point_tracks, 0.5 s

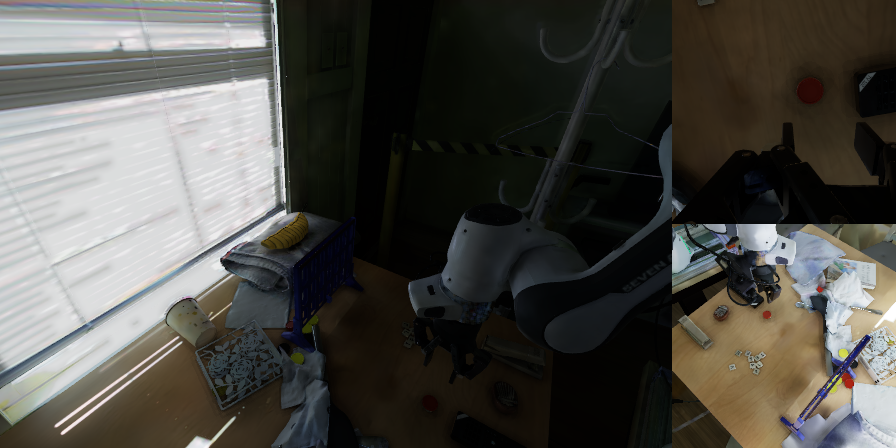R 200 277 625, -4 85 53, 74 38 -56, 50. Camera 697, 4 -84 -53
0: (455.2, 325.5, 0.562)
1: (424.3, 357.3, 0.645)
2: (457.8, 380.2, 0.606)

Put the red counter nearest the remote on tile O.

0: (457.0, 325.0, 0.560)
1: (426.3, 356.7, 0.644)
2: (459.9, 379.3, 0.605)
